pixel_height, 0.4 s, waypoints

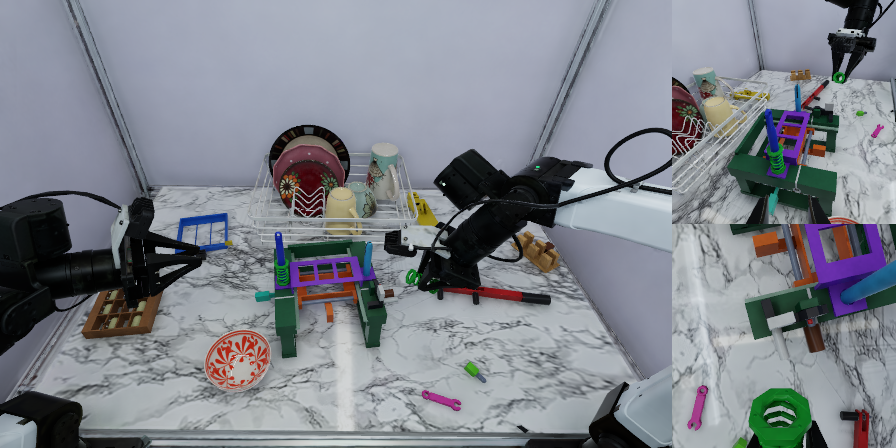R 158 469 412, -42 90 13, 12 -9 99, 22. L -212 393 387, 88 19 43, 42 7 -90, 24. Camera 652, 1 64 77, 100 -2 0

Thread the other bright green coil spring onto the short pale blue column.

R403240252505511552478 L190257258500500500499
